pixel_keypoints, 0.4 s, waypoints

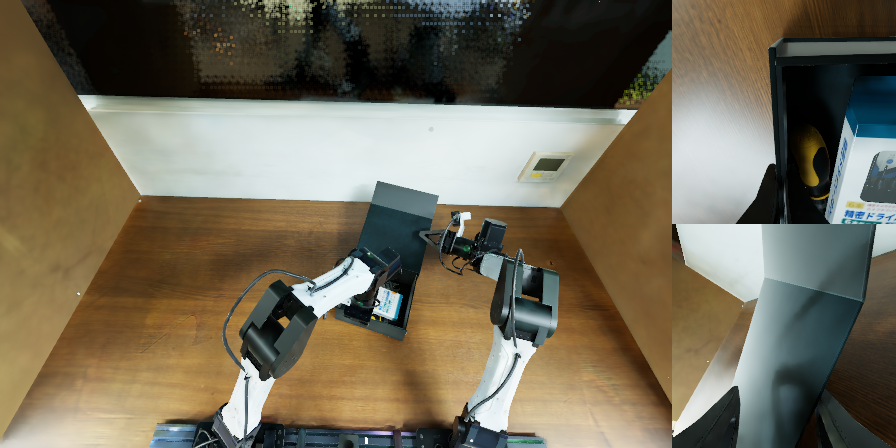R 271 34 972, -84 -30 46, 43 15 89, 42. L 60 245 861, -3 63 78, 33 -73 60, 4. Camera 901, 2 -62 -78

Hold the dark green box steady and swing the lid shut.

R634535416588517420592509413 L526603498525623507520647490
